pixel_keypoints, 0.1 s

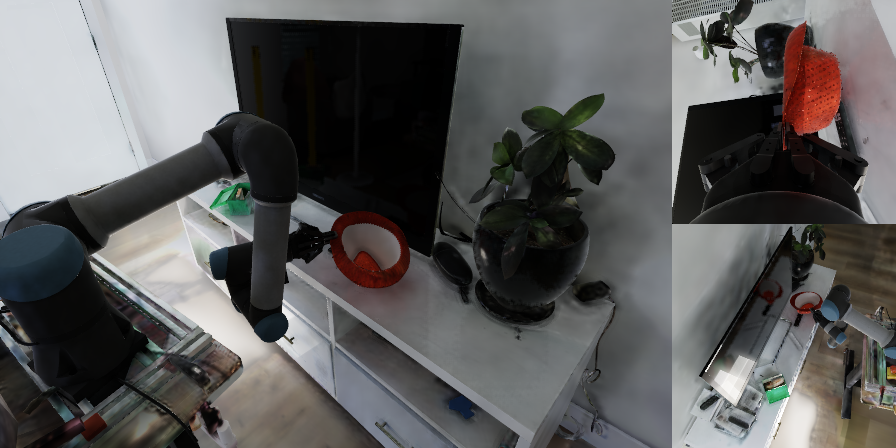R -16 35 978, 96 -23 18, 6 76 64, 4. Camera 882, -5 -85 -53

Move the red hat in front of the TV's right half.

R449535498494516500494522495
